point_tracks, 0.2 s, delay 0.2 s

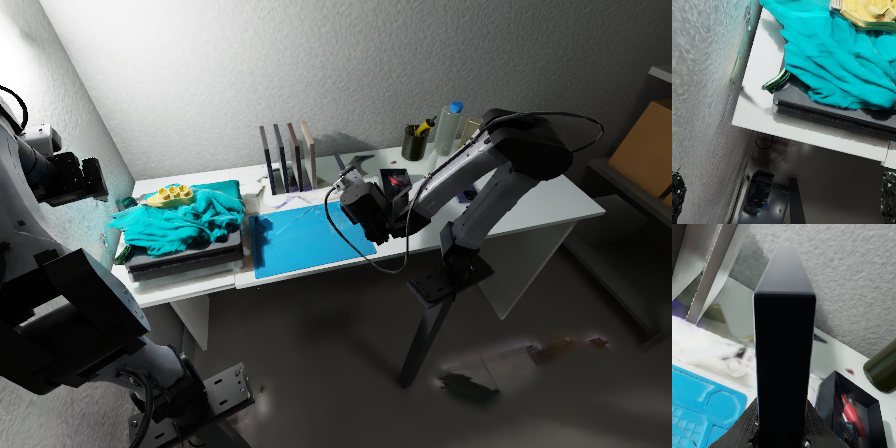R 52 -93 835, -19 -56 81, 82 -54 -18, 14. L -434 -33 528, -23 31 92, 88 -34 34, 94. Camera 669, 0 -70 -72
0: (368.9, 212.7, 0.738)
1: (350.9, 191.7, 0.838)
2: (361.8, 184.4, 0.832)
10: (21.2, 169.6, 0.418)
11: (108.9, 193.3, 0.547)
12: (28.0, 215.5, 0.509)

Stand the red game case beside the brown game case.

0: (358.9, 190.9, 0.774)
1: (342.4, 165.3, 0.859)
2: (349.6, 163.5, 0.861)
10: (21.2, 169.5, 0.417)
11: (108.9, 193.3, 0.547)
12: (28.0, 215.5, 0.509)
